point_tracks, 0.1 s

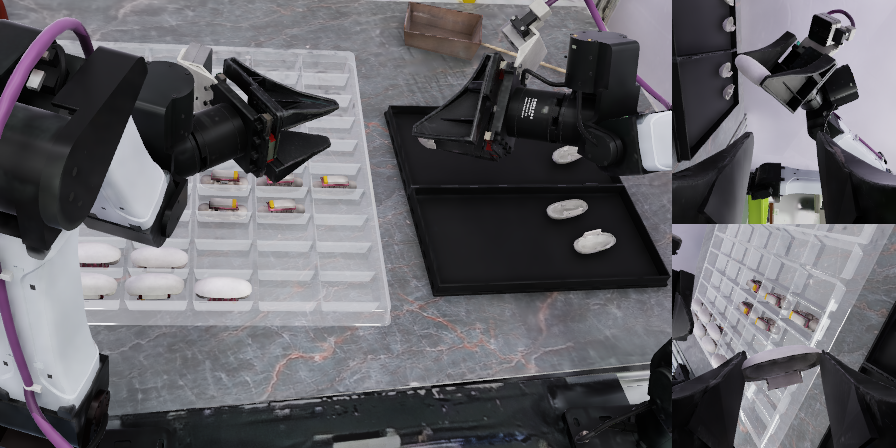R 115 -111 876, -88 -20 44, 42 14 90, 56. L -18 -109 794, 76 -39 52, 17 -66 -73, 47. Camera 713, 16 -62 -77
0: (533.3, 146.2, 0.823)
1: (422.9, 122.1, 0.841)
2: (441.9, 138.3, 0.910)
10: (226.0, 160.8, 0.731)
11: (324.3, 97.7, 0.769)
12: (314.7, 145.3, 0.819)

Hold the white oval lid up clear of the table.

0: (523.1, 140.6, 0.816)
1: (412.8, 119.3, 0.815)
2: (423.3, 117.5, 0.877)
10: (229.4, 157.2, 0.730)
11: (325.0, 89.6, 0.766)
12: (316.1, 137.7, 0.818)
